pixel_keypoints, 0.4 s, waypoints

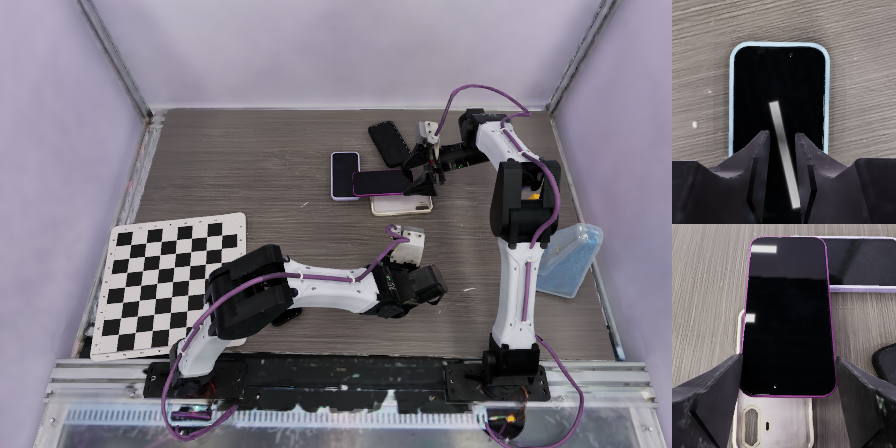R 169 -110 1066, -92 20 33, -1 -87 50, 72. L 138 119 997, 19 -31 93, 97 18 -14, 21. Camera 956, -2 -50 -87

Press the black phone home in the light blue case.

R624419520576449527573424508 L557619501567585502552579501
